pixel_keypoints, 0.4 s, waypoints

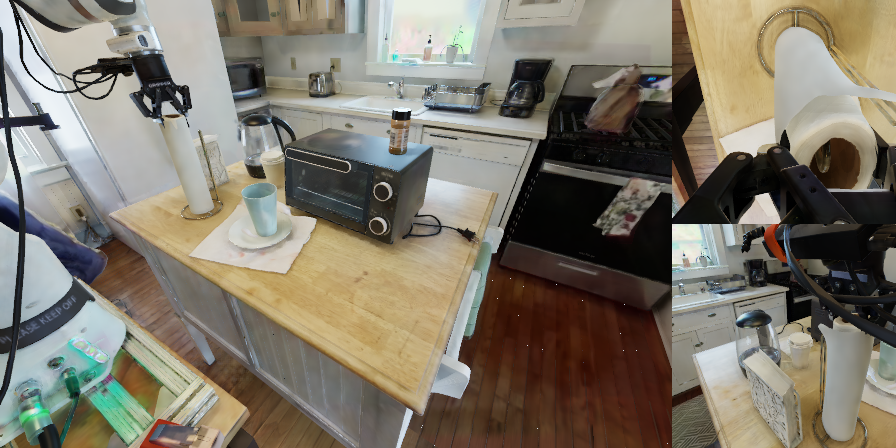R -436 -264 737, 16 87 47, 59 -47 66, 53. Camera 448, -2 -83 -56

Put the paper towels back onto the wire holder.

R318275493319357477358344509
